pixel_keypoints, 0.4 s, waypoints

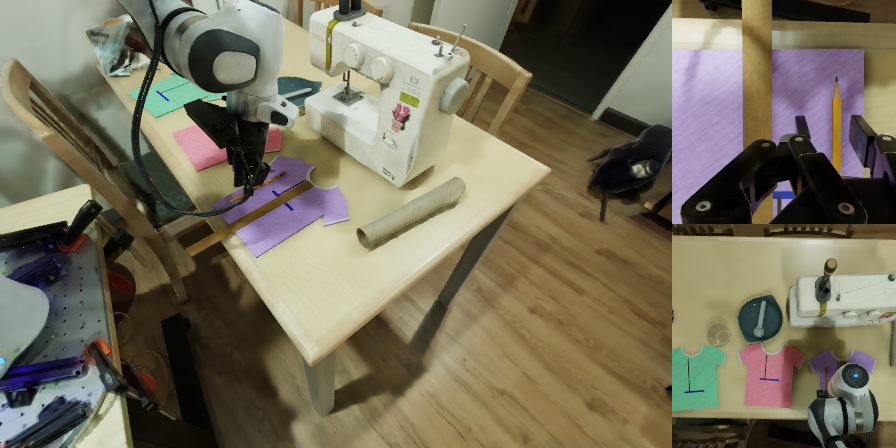R -203 -82 713, -25 75 61, -65 -60 47, 35. Camera 552, 1 -62 -78

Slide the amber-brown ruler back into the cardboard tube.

R346449347377535380357493409
